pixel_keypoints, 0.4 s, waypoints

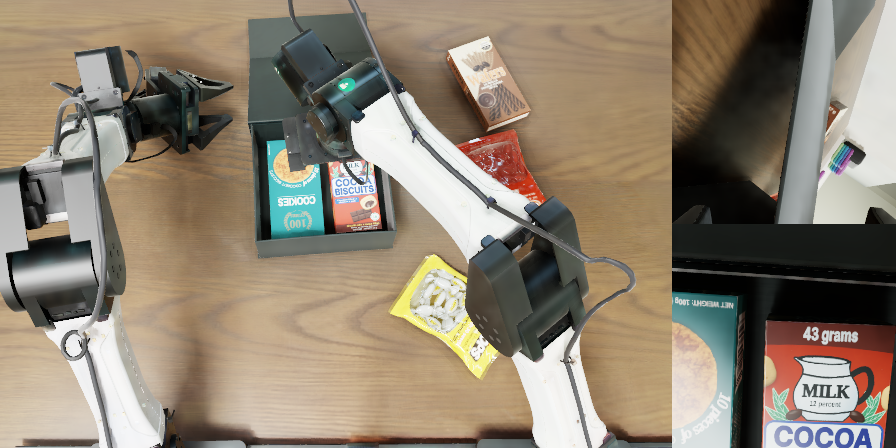R 0 -107 876, -5 4 100, 99 -14 5, 89. L -164 -179 934, 75 -29 59, 14 -81 -57, 48. Camera 903, 2 -33 -95

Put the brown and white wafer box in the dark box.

R622281525559331517634298525 L316343500391285499389353501
